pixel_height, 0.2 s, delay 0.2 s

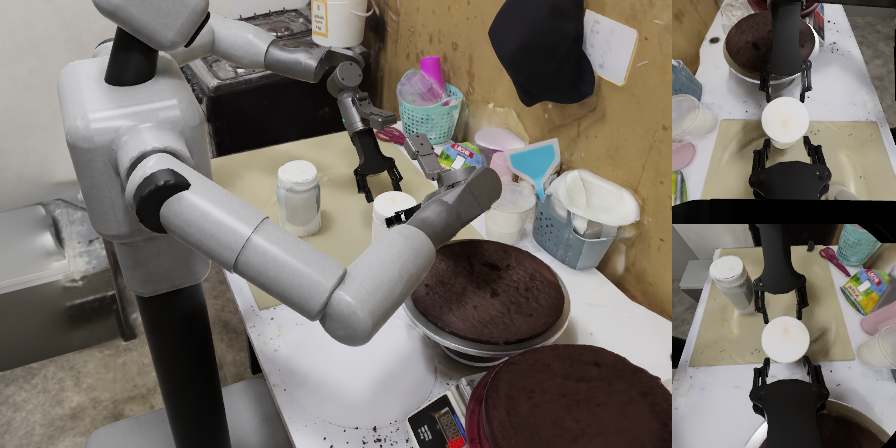R 140 783 1025, -27 71 65, 92 0 39, 62. L 100 781 1111, 32 70 -63, -89 -1 -46, 61. Camera 930, 0 61 79, 100 0 0

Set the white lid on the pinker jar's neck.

R403218145501498501499 L384195147499501499498
